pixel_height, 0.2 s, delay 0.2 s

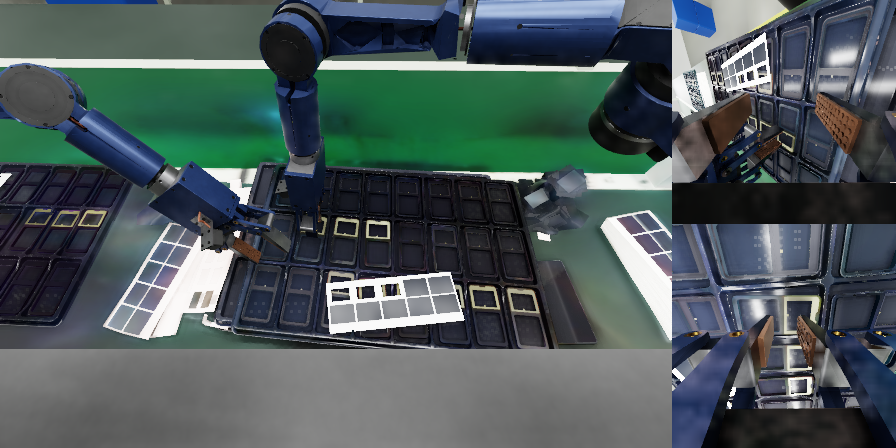R -46 502 327, 0 100 0, 16 0 99, 25. L -110 458 246, 61 78 -14, -78 62 4, 63. Base. Head 0 57. Camera 570, -1 84 55, 100 1 0

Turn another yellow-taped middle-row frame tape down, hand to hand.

R313226065500500500501 L270251112500500500502 E500499
